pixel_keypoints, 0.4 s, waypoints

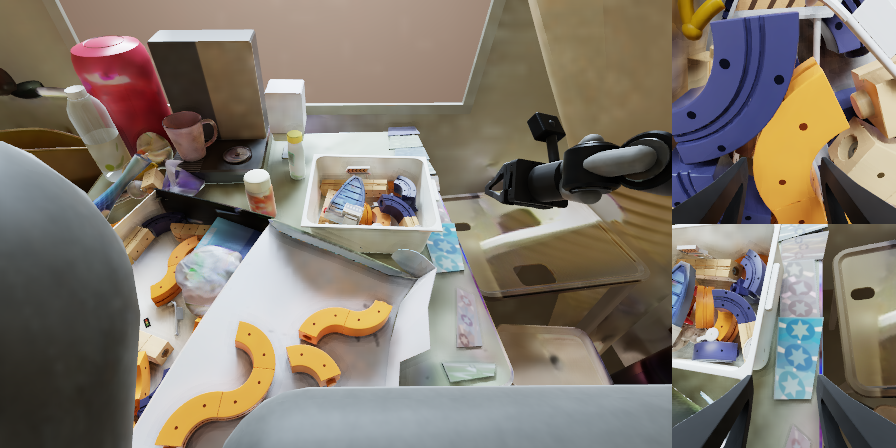R 296 -60 598, -25 3 97, 96 10 25, 41. L -496 202 544, 1 68 74, 100 0 -1, 45. Base. Camera 608, 1 -70 -71

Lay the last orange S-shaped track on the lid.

R723435500648447499678454501 L147634511220685510184685510 B500500500
